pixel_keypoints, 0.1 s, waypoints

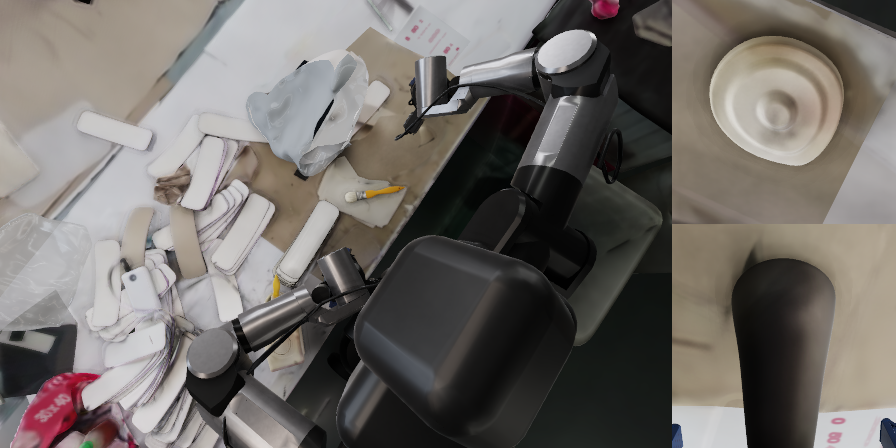R 284 -373 985, 28 -28 92, -84 -54 9, 76. L 13 147 934, 1 12 99, -22 97 -11, 95. Camera 1037, 0 -16 -99

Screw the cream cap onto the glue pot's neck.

R596305500611323500583298500 L506580502502611500510546504
